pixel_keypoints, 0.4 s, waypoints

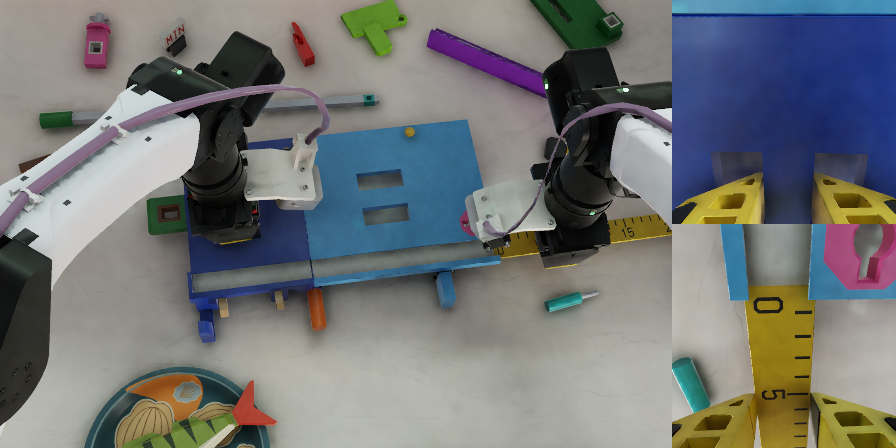R 225 14 891, -5 40 91, -16 -91 39, 25. L -109 -10 895, 6 36 93, 15 92 -36, 21. Camera 859, 4 -41 -91

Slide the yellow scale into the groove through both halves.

R740447498709534504704508493 L377416500400498504398473496
